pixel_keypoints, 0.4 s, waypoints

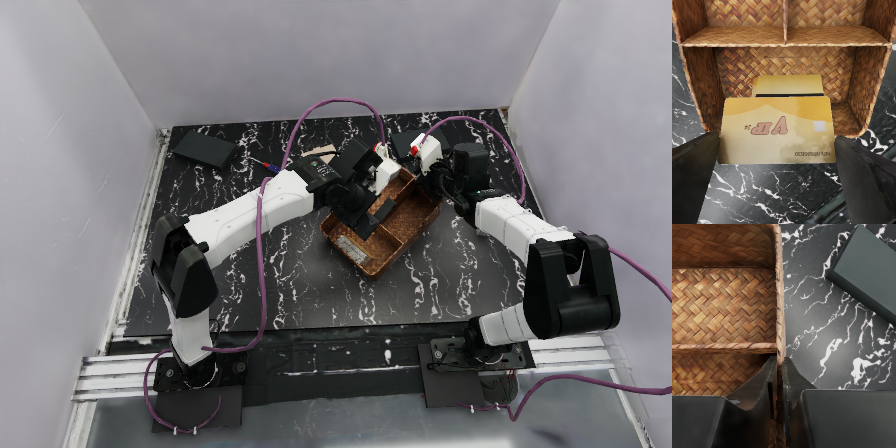R 208 -109 906, -48 -36 80, 69 -72 9, 5. L 45 -13 813, 38 12 92, 69 63 -37, 85. Camera 868, -1 -52 -86

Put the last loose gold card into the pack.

R618456500581439501585432500 L501487510535522511504483508
